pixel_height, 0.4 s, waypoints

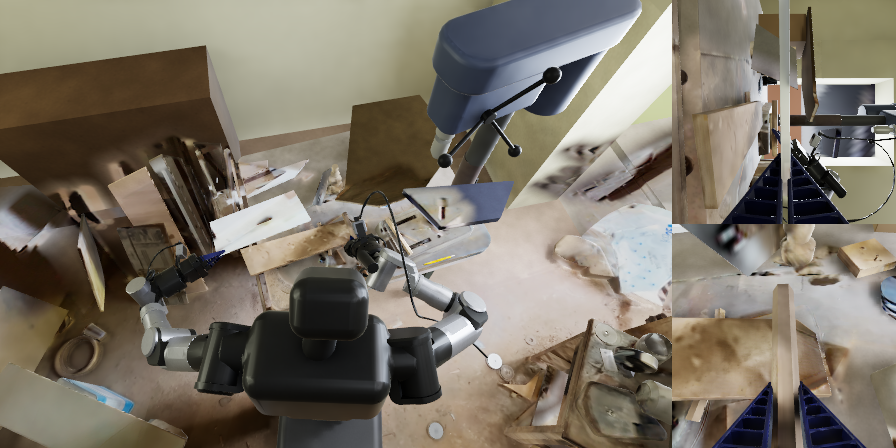R 66 1237 609, -29 60 74, 93 1 36, 21. L -397 1201 529, 80 0 61, 0 -100 1, 6. Camera 1315, 0 88 47, 100 0 0

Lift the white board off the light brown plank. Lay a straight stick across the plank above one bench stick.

R339234075500503499479 L223252113500500500494
